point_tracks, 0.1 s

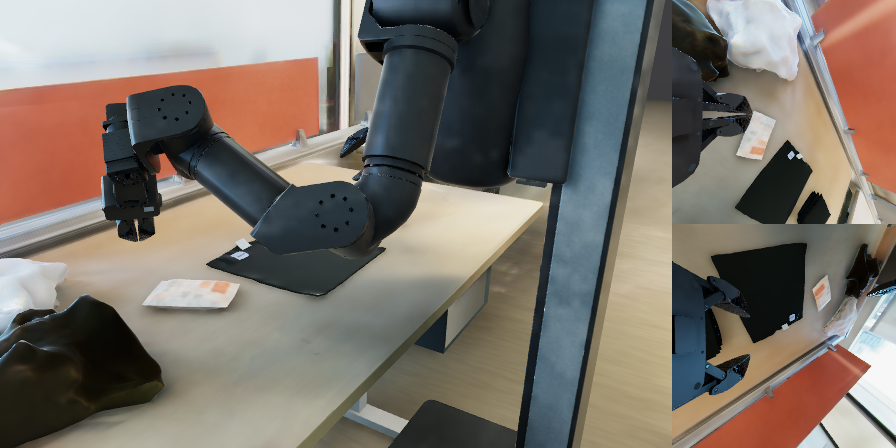R 28 -138 1398, -81 54 20, -39 -77 51, 72. L -343 22 988, -22 46 86, 95 -10 30, 0. Camera 544, 0 -94 -35
0: (388.2, 139.5, 1.374)
1: (355.1, 181.4, 1.375)
2: (340.0, 154.3, 1.421)
10: (132.1, 202.2, 0.885)
11: (144.0, 235.9, 0.991)
12: (131.8, 237.1, 0.985)

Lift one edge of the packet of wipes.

0: (384.4, 141.8, 1.365)
1: (351.6, 184.5, 1.367)
2: (335.6, 156.4, 1.410)
10: (131.2, 204.0, 0.891)
11: (144.0, 237.6, 0.997)
12: (131.9, 238.8, 0.991)
